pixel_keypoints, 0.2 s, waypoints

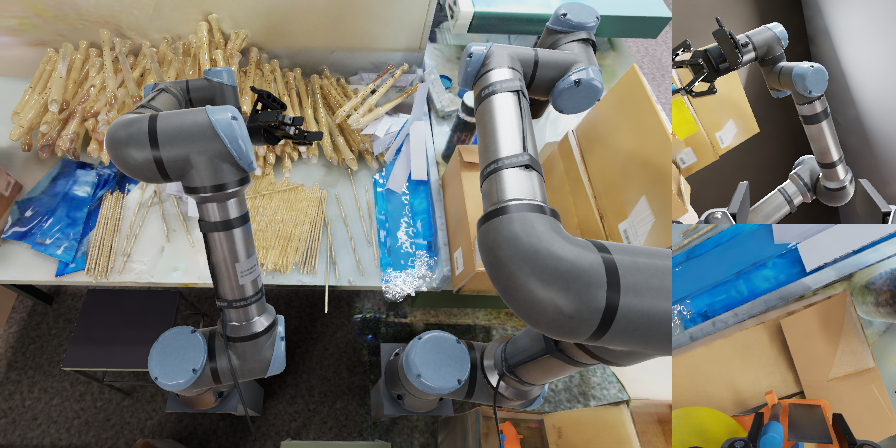R 398 -185 933, -2 53 85, 43 -76 49, 49. L -55 -214 886, 83 11 -55, -52 -22 -82, 75. Camera 1016, 2 -50 -87

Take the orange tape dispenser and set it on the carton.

R678342544659405546662393525 L437360500463344500487371500
